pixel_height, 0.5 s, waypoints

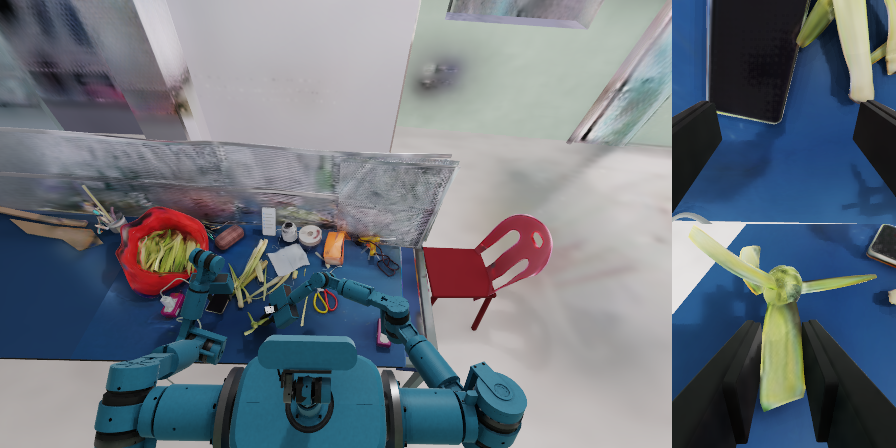R -248 1155 486, -71 66 -24, -35 -3 94, 19. L -444 1147 580, 0 100 0, 100 0 2, 72. Camera 1235, 2 76 65, 100 -3 0

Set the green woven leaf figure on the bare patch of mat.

R273298133501525534498 L220298087500500500500
